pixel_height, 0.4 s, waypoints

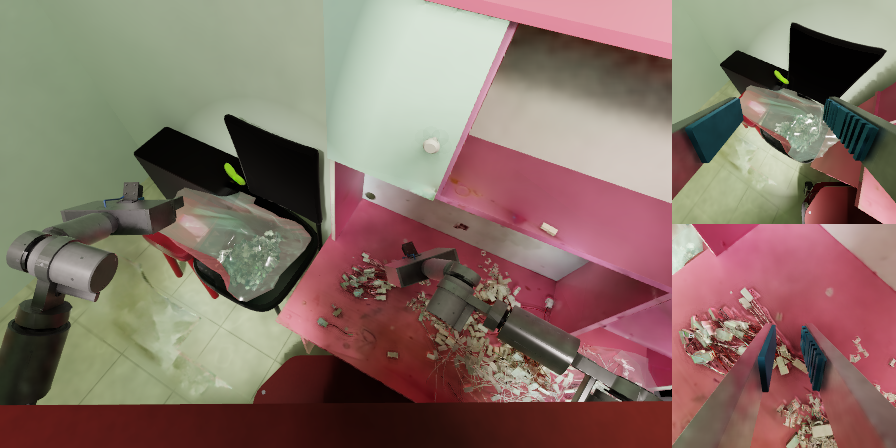R 174 768 368, -17 86 49, 94 -1 33, 22. L -376 554 406, 0 67 74, 100 -1 2, 74. Base. Camera 846, 0 84 54, 100 0 0

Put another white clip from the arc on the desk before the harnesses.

R450259036498561500499 L159203291 B500500500
